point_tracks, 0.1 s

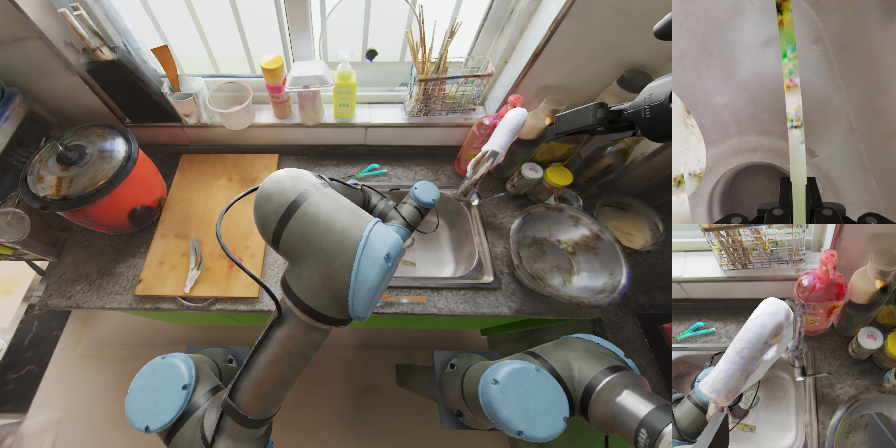R 379 -140 433, 2 -9 100, 100 1 -2, 88. L 203 50 1004, -11 40 91, 33 -85 42, 11. Camera 941, -2 -44 -90
0: (670.3, 109.2, 0.314)
1: (544.5, 133.9, 0.434)
2: (614.5, 134.3, 0.432)
10: (403.3, 224.4, 0.895)
11: (393.3, 234.1, 1.011)
12: (391.3, 241.5, 0.998)

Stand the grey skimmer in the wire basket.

10: (404.3, 222.8, 0.885)
11: (393.7, 234.0, 0.998)
12: (392.4, 238.9, 0.989)
